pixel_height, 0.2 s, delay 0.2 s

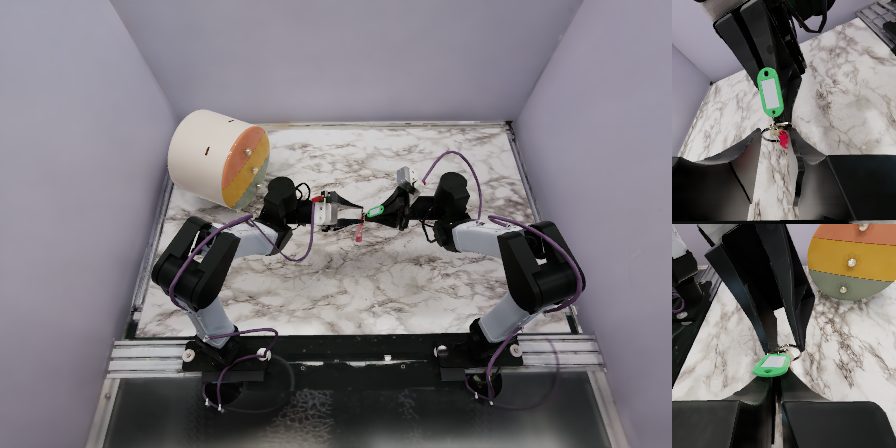R 83 766 463, -100 1 2, 2 2 100, 2. L 53 763 465, 100 0 -1, -1 41 -91, 29. Camera 954, 0 87 50, 100 0 0

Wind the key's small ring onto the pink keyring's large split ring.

R370215188500502500498 L358216188498503501490
